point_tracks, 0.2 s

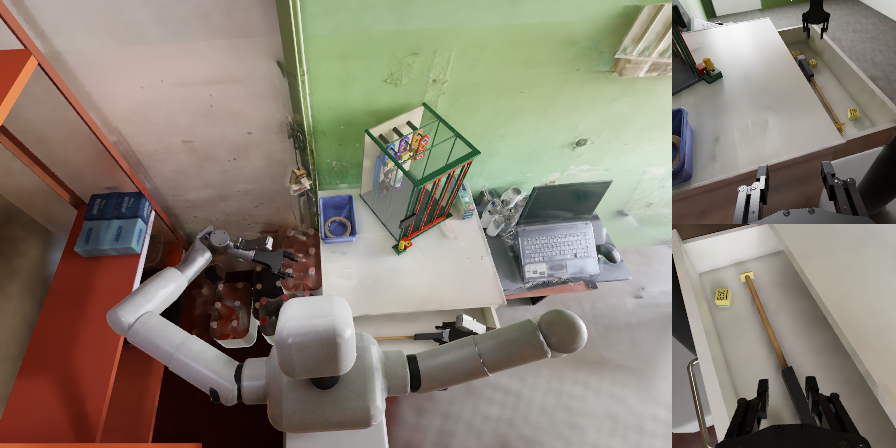R 341 367 1192, -76 10 65, 29 -84 47, 35. L -143 145 1196, 90 34 27, -17 84 -51, 51. Camera 1241, -1 -52 -85
0: (474.5, 337.9, 1.114)
1: (437.0, 342.2, 1.179)
2: (439.5, 326.2, 1.204)
10: (258.9, 256.0, 1.163)
11: (290.7, 277.3, 1.177)
12: (295.6, 258.0, 1.214)

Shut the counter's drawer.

0: (477.0, 351.8, 1.099)
1: (438.9, 350.9, 1.172)
2: (444.1, 335.7, 1.197)
10: (258.9, 256.0, 1.163)
11: (290.7, 277.3, 1.177)
12: (295.7, 257.9, 1.214)
